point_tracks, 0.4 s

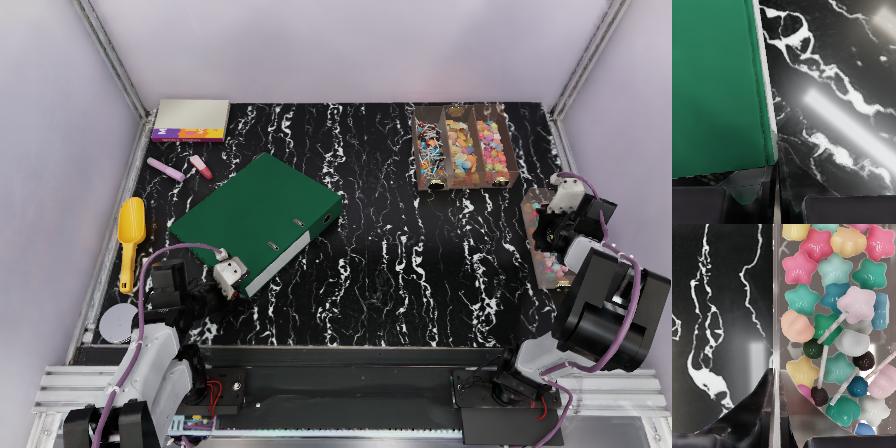R 453 21 1020, 2 -29 96, 100 1 -2, 2. L -200 161 979, 65 -16 74, 63 65 -41, 2. Camera 949, -2 -51 -86
0: (561.7, 252.1, 0.905)
1: (532.6, 233.2, 1.020)
2: (542.4, 233.3, 1.020)
10: (194.5, 315.7, 0.890)
11: (246.4, 302.2, 0.975)
12: (240.7, 294.7, 0.984)

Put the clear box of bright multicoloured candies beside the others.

0: (568.6, 244.2, 0.875)
1: (538.5, 225.8, 0.990)
2: (547.7, 226.0, 0.990)
10: (194.5, 315.7, 0.890)
11: (246.1, 301.8, 0.975)
12: (241.1, 295.1, 0.983)
